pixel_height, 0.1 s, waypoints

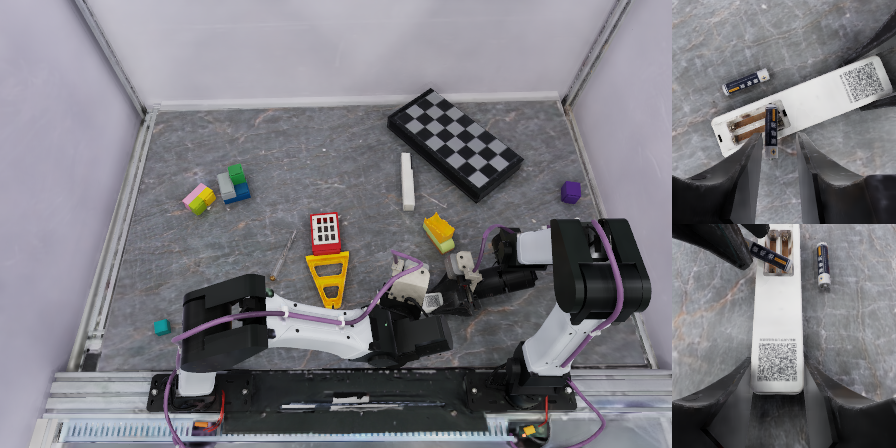R 176 937 344, -93 36 -10, -10 0 99, 36. L 95 902 315, 19 62 76, 97 2 -26, 24. Camera 955, -3 87 49, 100 3 0

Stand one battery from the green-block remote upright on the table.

R436302015500499497473 L395312036500500501499
